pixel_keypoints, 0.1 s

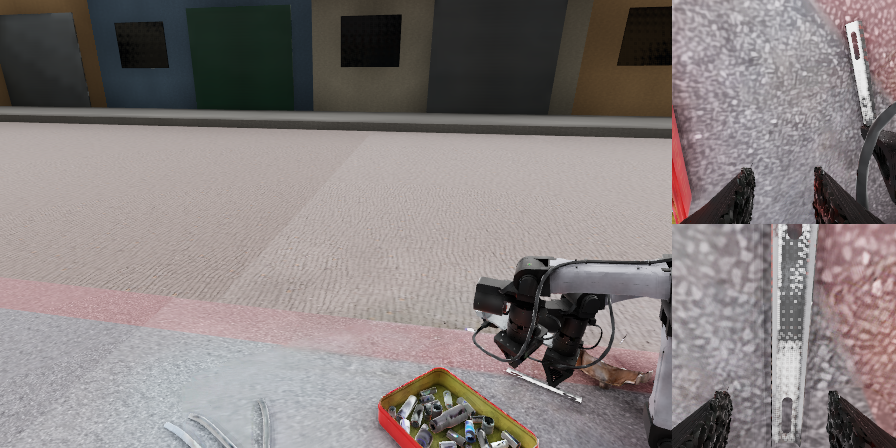R 557 389 1010, -4 92 38, 62 -28 73, 48. L 419 312 919, 16 81 56, 82 -42 39, 31. Camera 1063, 0 -94 -35

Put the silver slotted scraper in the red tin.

R727682512715750509720730504 L685649500686693499673709502
